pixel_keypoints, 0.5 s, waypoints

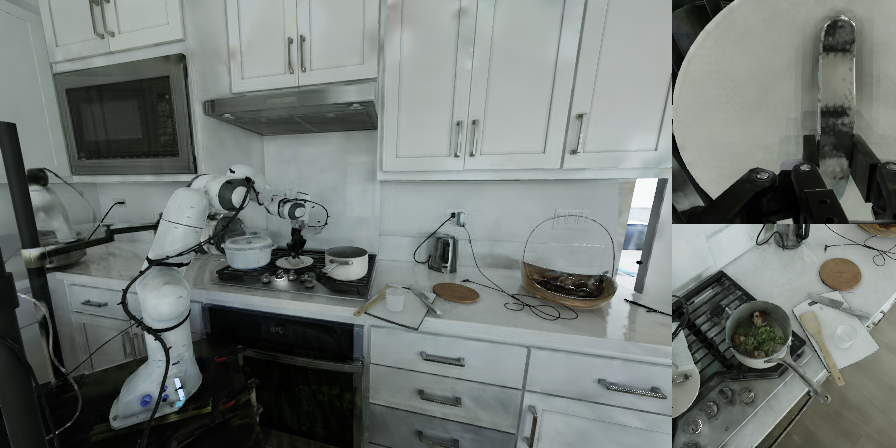R -219 173 1287, -14 95 26, -53 15 -83, 21. Camera 473, 0 -99 -17

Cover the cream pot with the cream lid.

R461503490460533484457535497
